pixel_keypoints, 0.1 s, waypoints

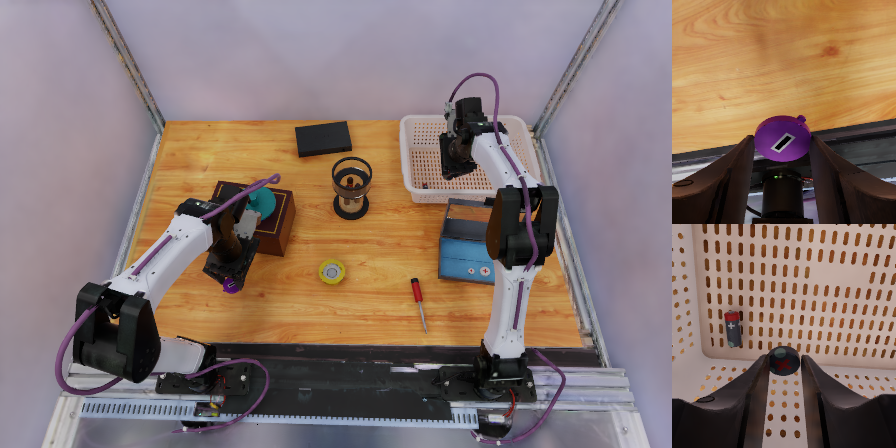R 298 -137 1106, -1 3 100, 100 -6 1, 23. L -232 125 945, 3 43 90, 96 24 -15, 41. Camera 976, -2 -50 -86

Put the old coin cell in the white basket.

R627410500609423500616421500 L383554500402584503394581497
